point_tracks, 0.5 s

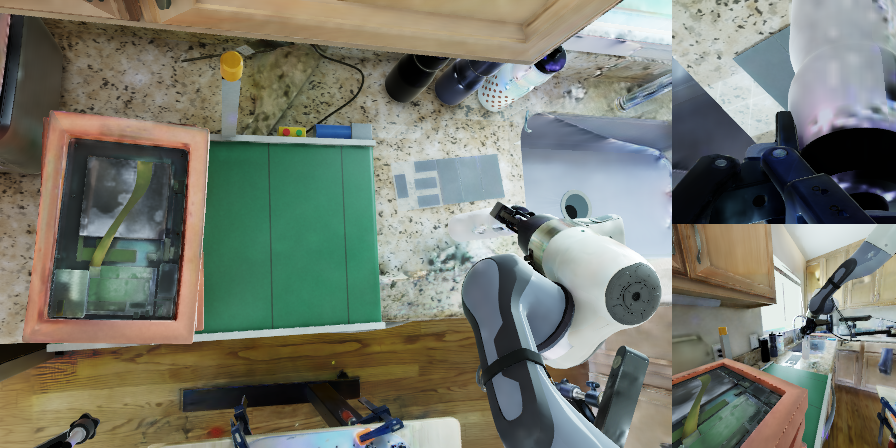R 321 -9 826, -3 -25 97, -86 -49 -15, 53. Camera 934, 24 -13 -96
0: (542.5, 237.5, 0.710)
1: (527.7, 228.7, 0.831)
2: (495.6, 209.3, 0.820)

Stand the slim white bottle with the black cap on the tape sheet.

0: (564.4, 182.5, 0.741)
1: (537.9, 177.0, 0.860)
2: (524.0, 168.5, 0.855)
